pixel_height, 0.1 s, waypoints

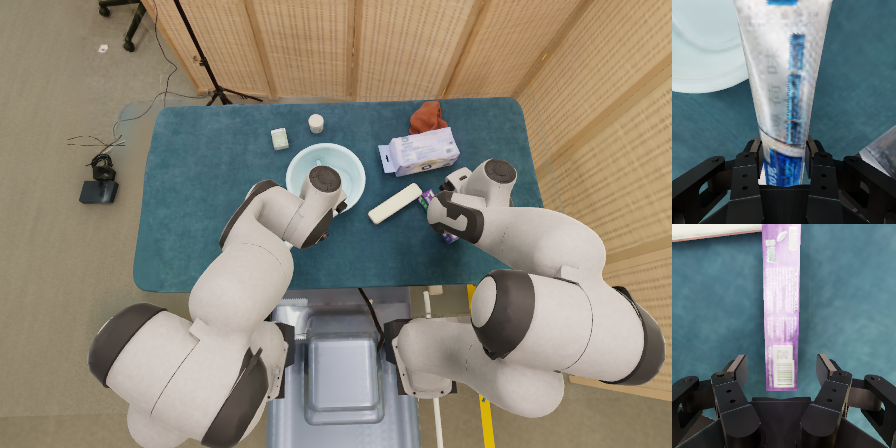R 352 1025 346, 0 100 -1, 88 1 48, 62. L -94 986 307, -20 98 -3, 65 11 -75, 34. Camera 1126, -1 95 31, 100 1 0

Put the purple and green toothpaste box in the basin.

R453220102501501500501 L311202177515438490466
